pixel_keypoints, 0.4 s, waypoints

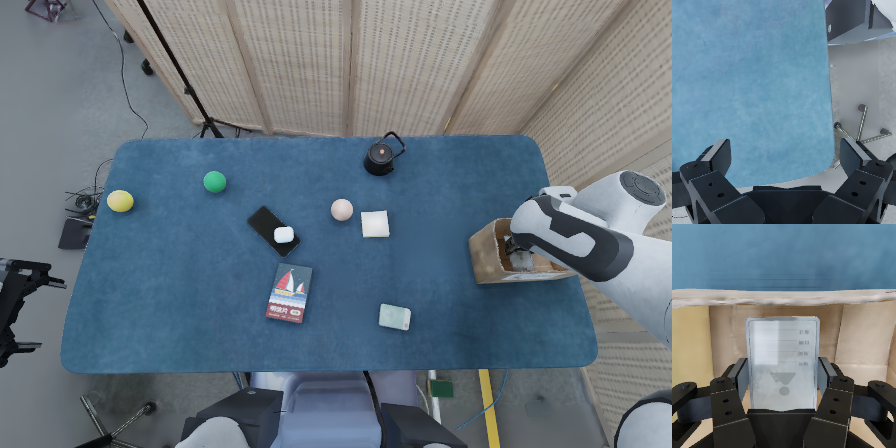R 474 65 771, 0 37 93, 100 -6 3, 53. L -467 146 487, 0 36 93, -11 93 -36, 85. Camera 833, 0 -36 -93

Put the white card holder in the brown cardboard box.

R705522546670543541683543540
